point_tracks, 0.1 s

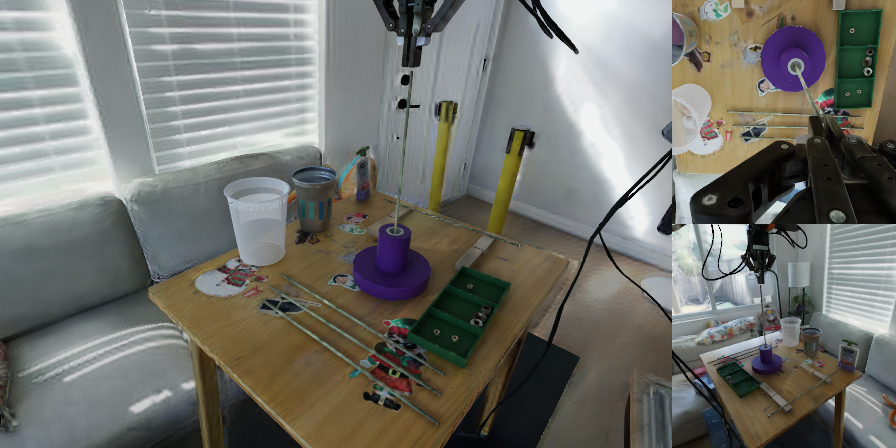R 103 -227 535, -1 88 47, 77 31 -56, 7. Camera 424, 2 -88 -48
0: (421.9, -49.3, 0.479)
1: (403.1, 56.5, 0.543)
2: (420.8, 57.9, 0.528)

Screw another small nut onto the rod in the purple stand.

0: (423.7, -46.6, 0.477)
1: (406.2, 59.3, 0.540)
2: (419.3, 60.6, 0.529)
